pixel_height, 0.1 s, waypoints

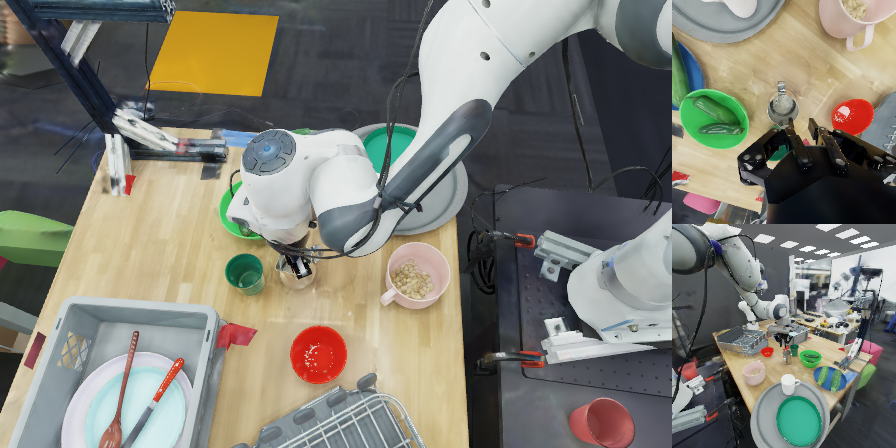R -81 775 307, 1 100 -4, 42 -4 -90, 32. Camera 909, 0 89 45, 100 0 0

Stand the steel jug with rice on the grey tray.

R296263134499500500499
